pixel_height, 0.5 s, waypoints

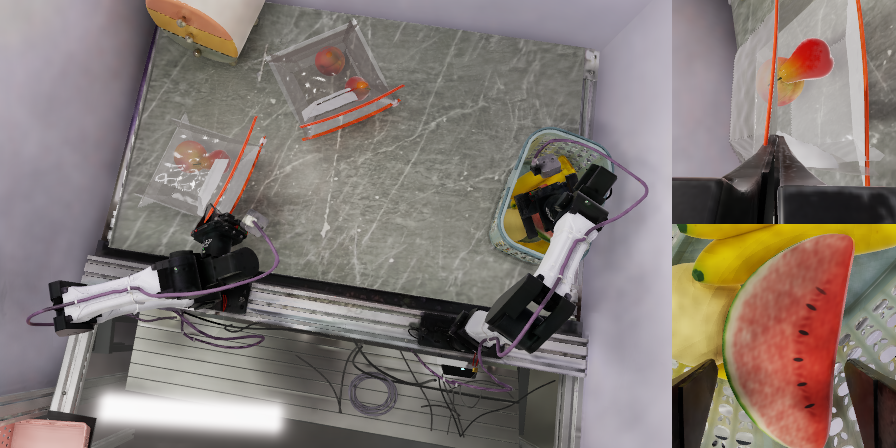R 484 1274 271, -2 94 34, 93 -12 36, 91. L -258 1191 272, 3 36 93, 63 72 -29, 2. Camera 1371, 0 98 20, 100 0 0

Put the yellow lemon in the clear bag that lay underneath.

R545217087500501504499 L213208181500500500499
